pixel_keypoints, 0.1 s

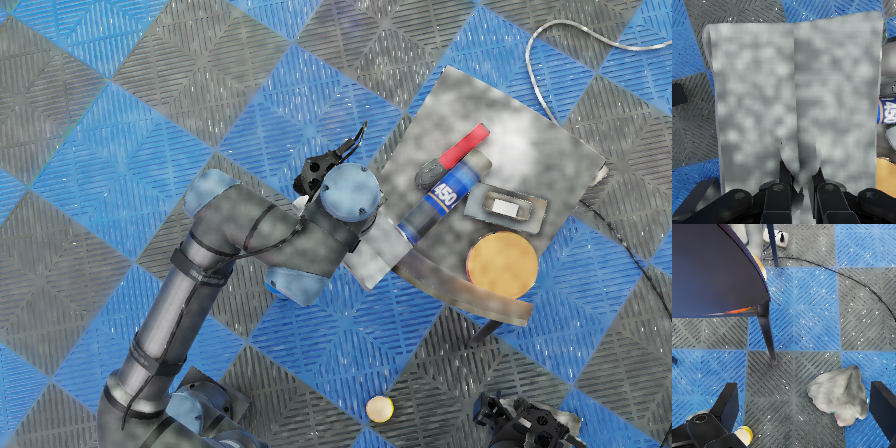R 312 314 1244, 32 -22 92, 84 52 -16, 87. L 27 3 1243, 2 14 99, 76 -65 8, 13. Camera 1617, -6 -19 -98

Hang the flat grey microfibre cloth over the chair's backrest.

L516486500521495500510510500
